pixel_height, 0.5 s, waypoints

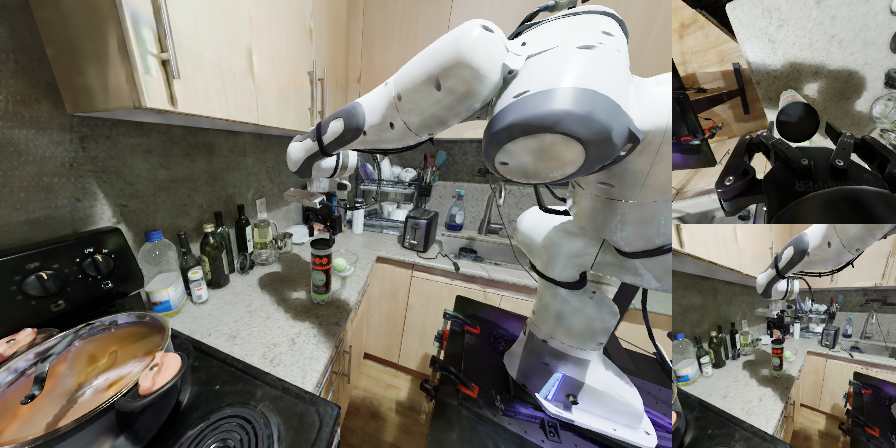R -42 293 660, -1 100 0, -78 -1 63, 87. Camera 523, 1 33 94, 100 -2 0

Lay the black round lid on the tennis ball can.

R330221306500500500501
